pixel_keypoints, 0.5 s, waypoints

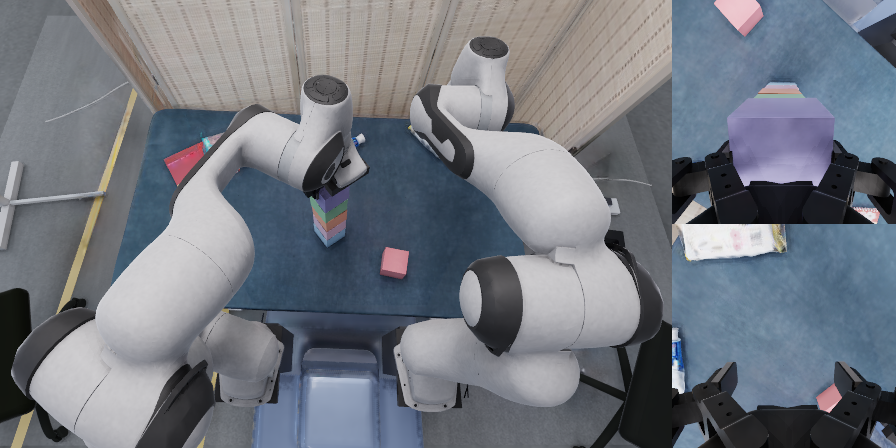R 274 -202 963, 0 35 94, 59 75 -28, 85. L -18 -89 865, -1 36 93, -81 54 -21, 64. Camera 1123, 0 -36 -93

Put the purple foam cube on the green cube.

R617343499589364500618408498 L492402514486449517501434507
